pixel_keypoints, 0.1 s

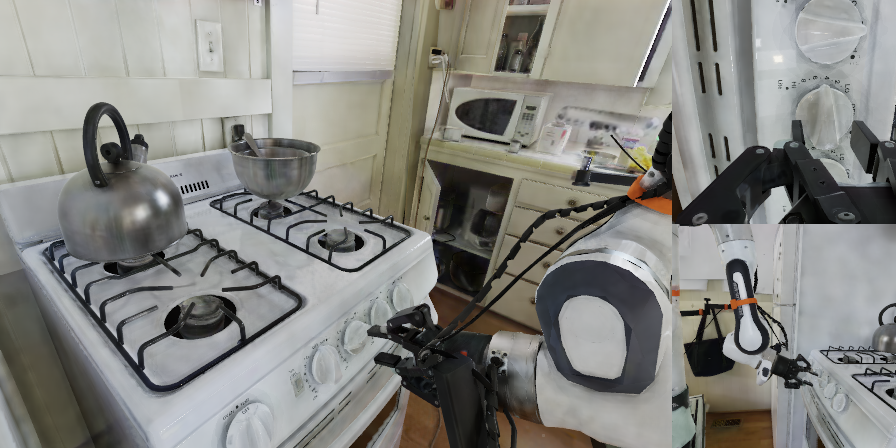R 65 179 511, -71 8 70, -24 -96 -14, 39. Camera 330, 4 -90 -42

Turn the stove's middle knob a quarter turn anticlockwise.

R635703471557708476548647472
